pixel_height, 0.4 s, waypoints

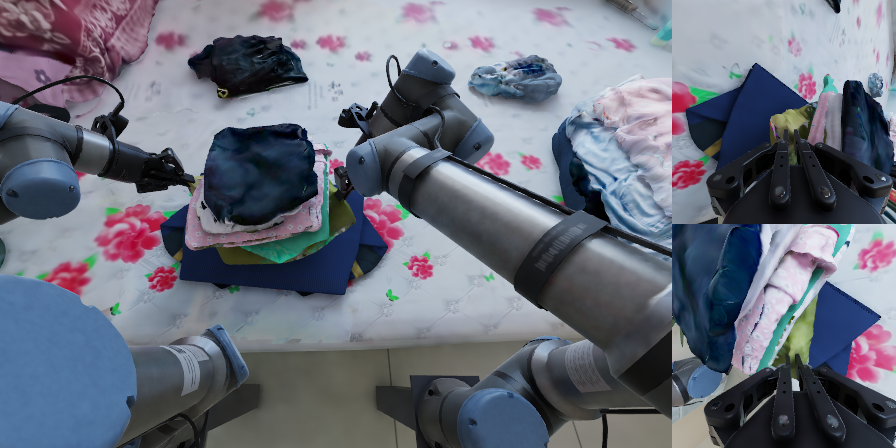R 35 554 374, -43 88 -20, 73 46 50, 9. L -329 561 409, 49 81 30, 75 -58 32, 10. Camera 762, 3 88 47, 100 -4 0

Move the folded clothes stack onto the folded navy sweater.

R336208173500500500491 L185194166500500500490
